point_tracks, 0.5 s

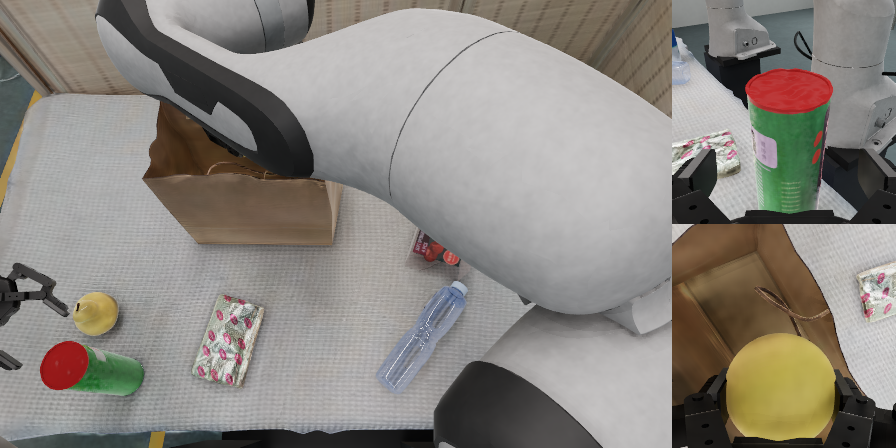R -125 -132 655, 0 50 86, -54 73 -42, 54. L -438 170 672, 78 62 11, -56 76 -32, 85. Camera 866, -1 -39 -92
0: (233.5, 66.1, 0.551)
1: (265.3, 116.6, 0.671)
2: (233.5, 149.8, 0.639)
10: (-29.7, 289.6, 0.659)
11: (12.2, 369.0, 0.655)
12: (66.8, 309.3, 0.689)

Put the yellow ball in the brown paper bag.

0: (255.7, 135.0, 0.691)
1: (276.6, 167.9, 0.809)
2: (254.6, 193.5, 0.782)
10: (-29.2, 290.0, 0.660)
11: (12.5, 369.4, 0.656)
12: (67.2, 309.7, 0.689)
